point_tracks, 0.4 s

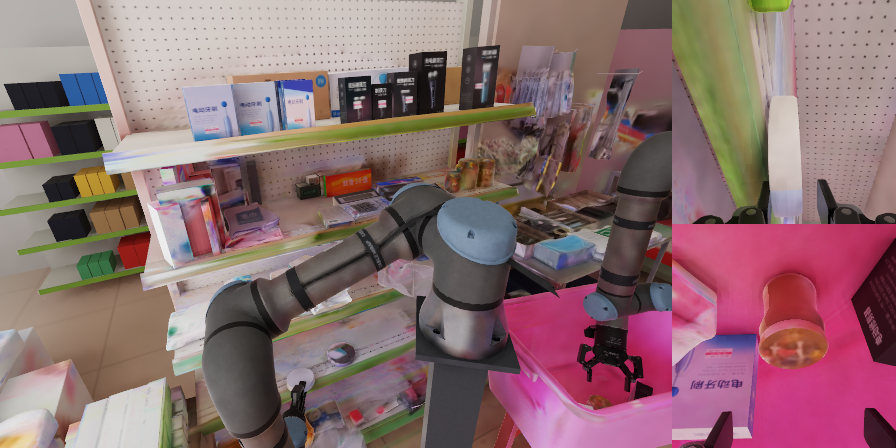R 788 473 964, -22 95 -20, 92 14 -38, 88. L -110 544 1097, 13 -30 94, -3 -95 -30, 34. Camera 146, -5 -90 -43
0: (610.1, 344.5, 0.988)
1: (585.4, 381.1, 0.985)
2: (630.8, 393.1, 0.944)
10: (293.6, 420.1, 0.984)
11: (302.2, 382.2, 1.089)
12: (303.2, 395.5, 1.106)

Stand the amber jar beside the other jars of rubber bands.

0: (610.2, 344.5, 0.988)
1: (585.5, 381.1, 0.984)
2: (630.9, 393.1, 0.944)
10: (290.8, 427.6, 0.960)
11: (300.0, 389.1, 1.068)
12: (300.9, 403.2, 1.082)
